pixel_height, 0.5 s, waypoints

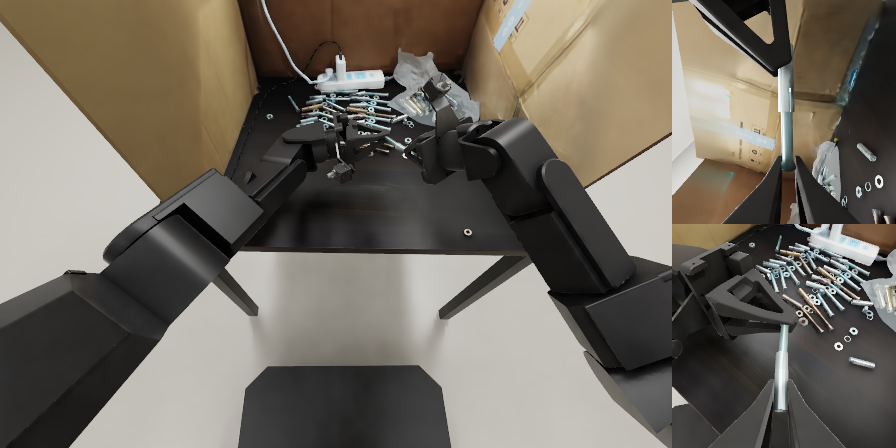R 133 385 367, -43 66 62, 82 -1 58, 10. L 91 413 433, 99 -11 12, 13 97 -19, 9. Base. Camera 555, 0 87 50, 100 0 0

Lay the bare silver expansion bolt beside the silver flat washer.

R414152170501509498490 L382136141500500500491 B500500500
